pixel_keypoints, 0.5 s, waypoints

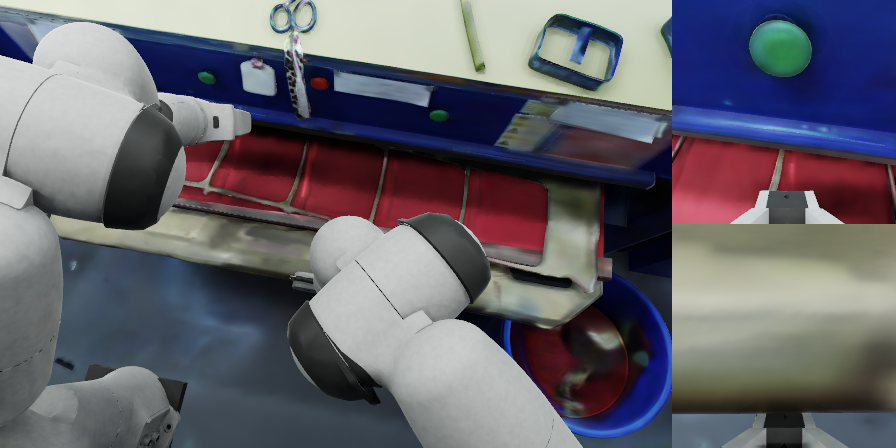R 3 160 1046, 1 25 97, 98 18 -5, 0. L -268 -216 917, 2 -23 97, 100 4 -2, 0. Camera 1015, 0 -28 -96

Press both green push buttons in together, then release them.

R500594503496601503504603503 L340327483371328483362325484
